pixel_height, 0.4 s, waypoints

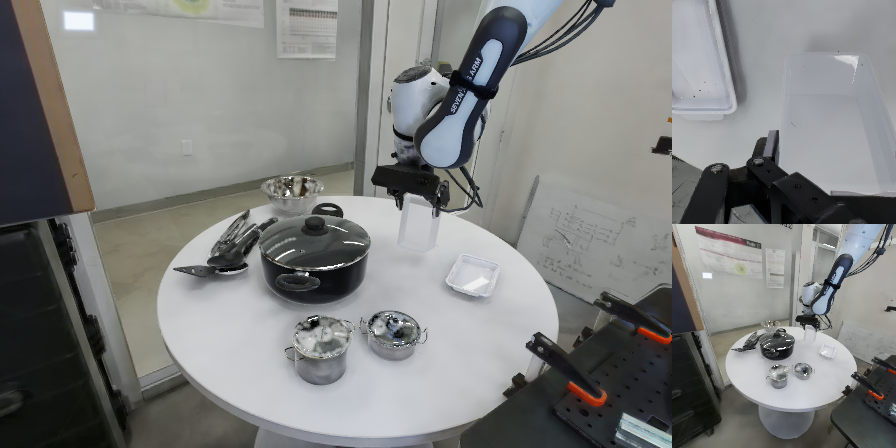R 208 381 833, 19 94 28, -85 2 53, 79. Camera 518, 1 45 89, 100 -3 0

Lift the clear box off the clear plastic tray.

R411218119523502486460
